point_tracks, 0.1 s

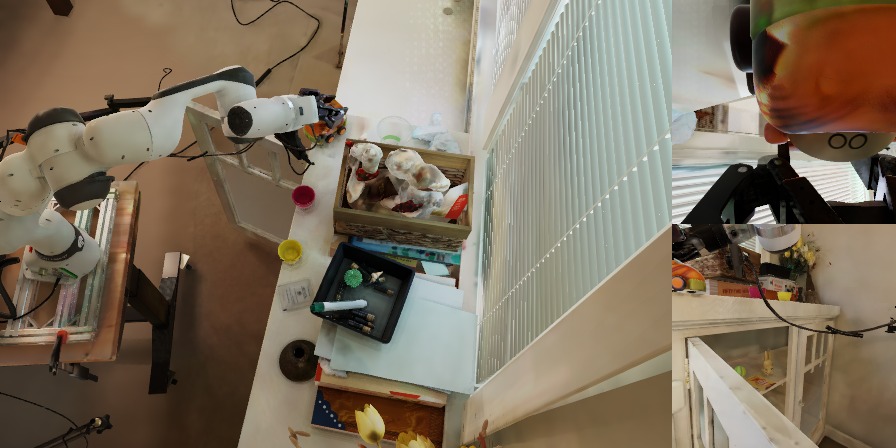R 5 -325 1381, 66 -27 71, -64 -70 32, 50. Camera 1150, 1 -45 -89
0: (307.4, 109.7, 1.296)
1: (346.2, 112.9, 1.369)
2: (329.8, 96.9, 1.392)

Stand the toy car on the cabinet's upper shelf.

0: (296.3, 102.7, 1.263)
1: (331.9, 103.7, 1.344)
2: (325.1, 96.5, 1.354)
